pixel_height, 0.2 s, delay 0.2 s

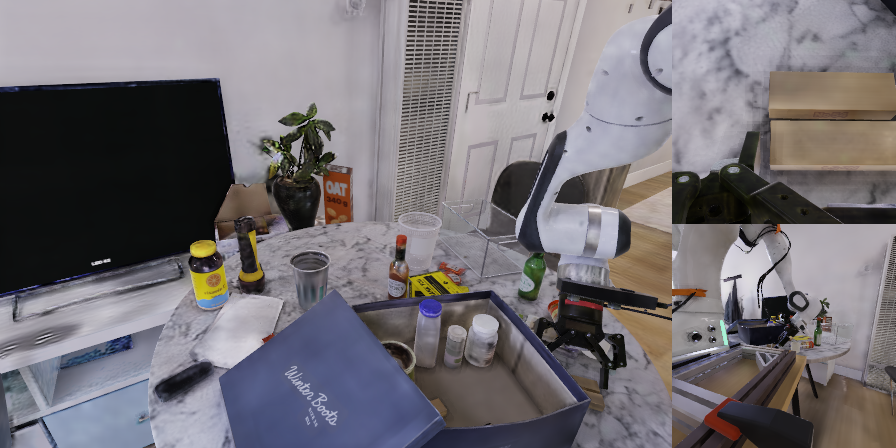R 443 568 497, -25 72 -64, -93 1 36, 88. Camera 577, 0 43 90, 100 0 0

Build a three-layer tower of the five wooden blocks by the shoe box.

R580354068502504498500
